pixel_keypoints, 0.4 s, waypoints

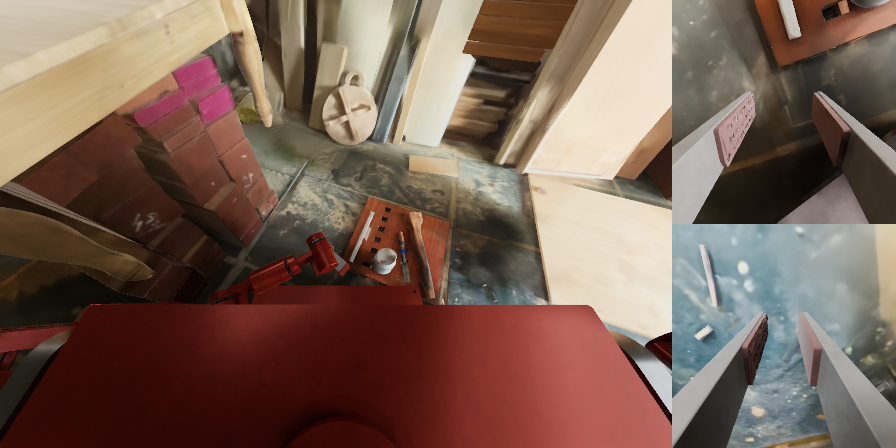R 680 491 732, 0 54 84, -68 62 -39, 23. L -9 160 784, 15 39 91, 73 58 -36, 45. Base. Camera 928, 0 -53 -85

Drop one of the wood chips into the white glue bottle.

R714681510687672511683690505 L493547500505567497491549503 B500500500
